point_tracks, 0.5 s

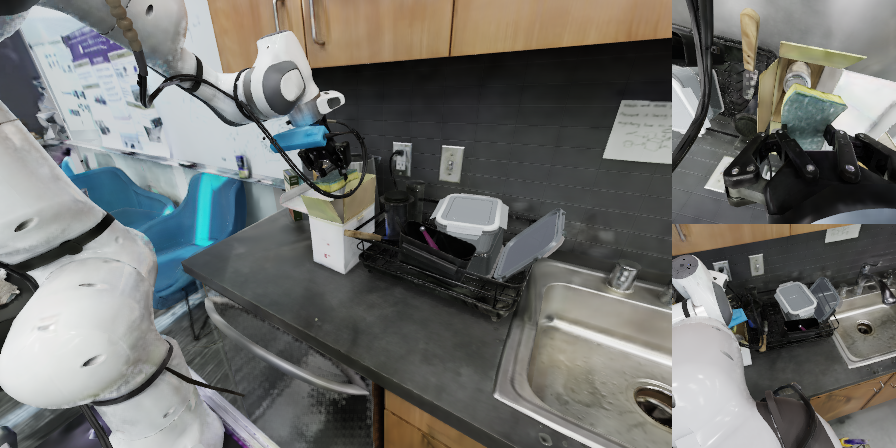R -3 -120 803, 34 72 60, -86 -2 51, 55. Camera 504, -7 -89 -45
0: (317.5, 137.5, 0.731)
1: (347.4, 177.5, 0.783)
2: (322.8, 179.2, 0.822)

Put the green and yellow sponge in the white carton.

0: (325.6, 164.2, 0.776)
1: (345.3, 202.1, 0.836)
2: (334.1, 202.5, 0.853)
